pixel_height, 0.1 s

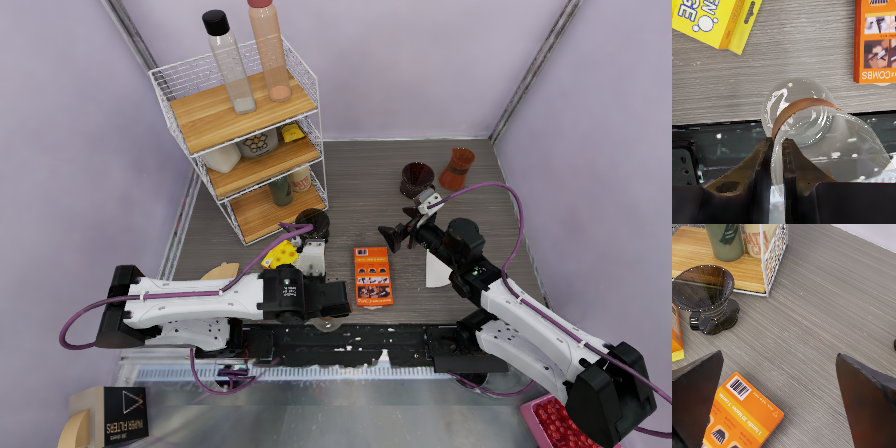R 133 654 384, -64 15 75, 76 0 65, 86. L -71 698 197, 6 84 54, 100 -3 -6, 6. Camera 855, -2 87 49, 100 3 0

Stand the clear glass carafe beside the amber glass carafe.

R395219201499500500500 L315280197502510498494
